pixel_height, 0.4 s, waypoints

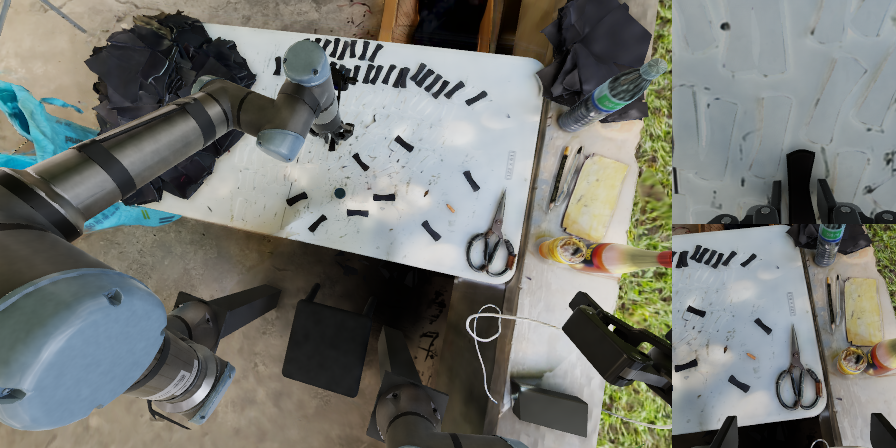R 257 320 -63, 15 89 43, 95 0 -32, 88. L -105 713 314, 0 100 0, 98 0 -21, 28. Camera 724, -13 99 10, 99 13 0

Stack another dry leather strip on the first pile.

L333140009499499500501
